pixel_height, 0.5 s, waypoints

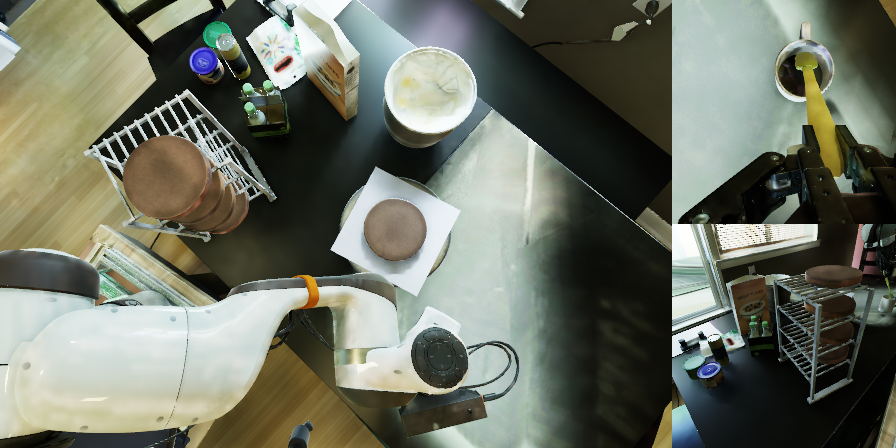R 133 731 -225, 7 94 -32, -97 -1 -26, 21. Camera 968, -4 99 11, 100 4 0

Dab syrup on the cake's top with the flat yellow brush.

R406360196504499500480
